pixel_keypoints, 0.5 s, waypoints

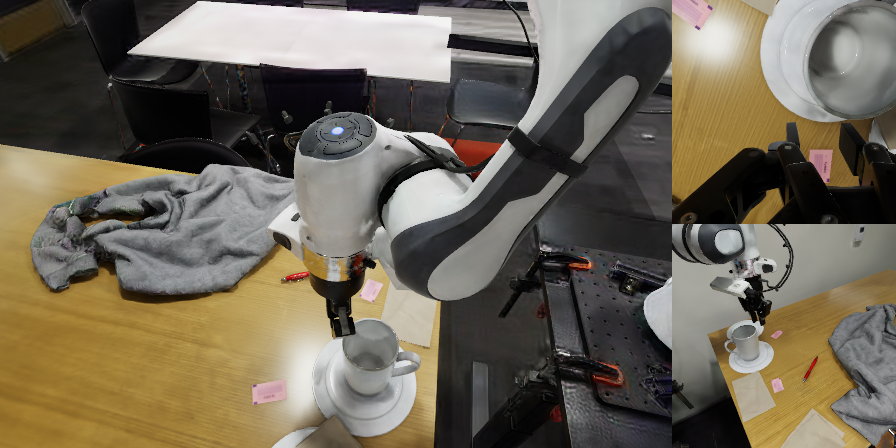R 1 149 590, 1 67 74, 17 73 -66, 36. Camera 696, -1 -68 -73

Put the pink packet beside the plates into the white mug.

R452631543470669527451708542
